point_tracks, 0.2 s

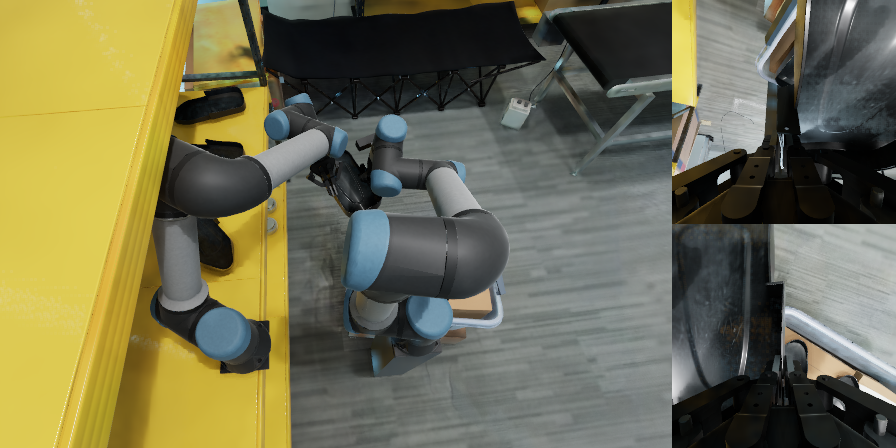R 124 -141 1100, -5 33 94, 90 -39 19, 3. L -11 -109 1084, 36 88 33, 88 -44 21, 4. Camera 1044, -2 -48 -88
0: (380.2, 162.5, 0.987)
1: (370.6, 182.3, 1.098)
2: (376.8, 179.7, 1.102)
10: (318.8, 155.3, 1.045)
11: (335.9, 188.7, 1.086)
12: (329.3, 191.8, 1.081)

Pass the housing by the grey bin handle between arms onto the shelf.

0: (380.1, 162.6, 0.987)
1: (366.4, 184.0, 1.095)
2: (380.9, 178.0, 1.105)
10: (318.7, 155.3, 1.045)
11: (335.3, 189.0, 1.086)
12: (329.8, 191.6, 1.082)
